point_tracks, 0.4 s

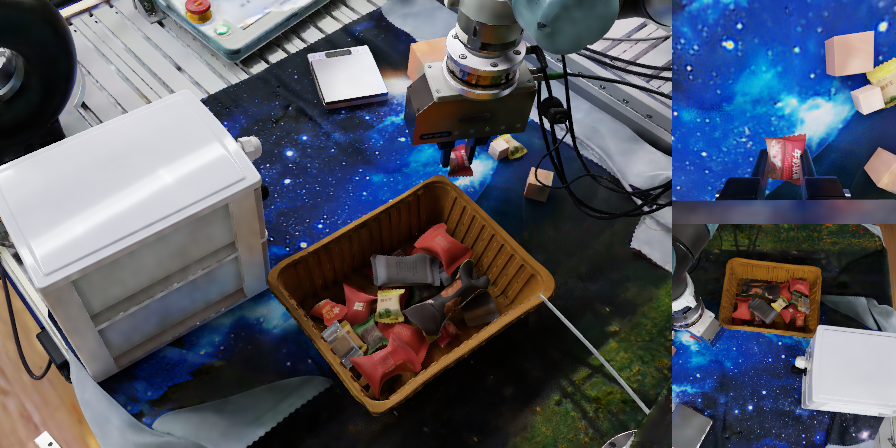R 163 -89 923, -1 61 80, 99 -11 9, 24. Camera 724, 1 -61 -79
0: (471.7, 90.4, 0.827)
1: (440.7, 159.8, 0.921)
2: (472.7, 156.6, 0.925)

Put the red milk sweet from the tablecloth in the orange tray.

0: (457.0, 69.2, 0.718)
1: (426.1, 148.6, 0.813)
2: (457.7, 148.7, 0.813)
